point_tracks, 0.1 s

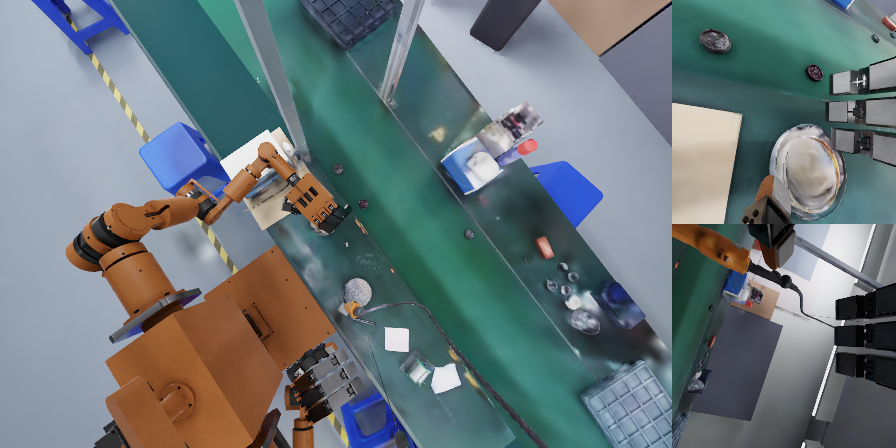R 4 381 826, 74 -54 40, -57 -19 80, 80, tips -132 -42 140, -182 -133 130, -161 -164 127, -135 -189 115. L -67 -54 1133, 7 -15 99, 100 0 -7, 76, tips -133 52 135, -169 138 122, -143 166 127, -118 191 115. Camera 1168, -1 -9 -100
0: (304.9, 386.7, 0.778)
1: (347.6, 365.1, 0.786)
2: (327.8, 345.9, 0.866)
3: (-0.132, -0.042, 0.140)
4: (-0.182, -0.133, 0.130)
5: (-0.161, -0.164, 0.127)
6: (-0.135, -0.189, 0.115)
10: (314.9, 214.0, 1.014)
11: (331.2, 210.4, 1.129)
12: (307.2, 210.5, 1.136)
13: (-0.133, 0.052, 0.135)
14: (-0.169, 0.138, 0.122)
15: (-0.143, 0.166, 0.127)
16: (-0.118, 0.191, 0.115)

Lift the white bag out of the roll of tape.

0: (305.2, 387.2, 0.775)
1: (348.1, 365.6, 0.784)
2: (328.1, 346.3, 0.863)
4: (-0.183, -0.133, 0.130)
6: (-0.134, -0.188, 0.115)
10: (314.9, 214.4, 1.016)
11: (329.8, 211.0, 1.131)
12: (309.0, 211.1, 1.138)
13: (-0.133, 0.054, 0.133)
14: (-0.160, 0.129, 0.121)
15: (-0.131, 0.155, 0.128)
16: (-0.107, 0.180, 0.117)
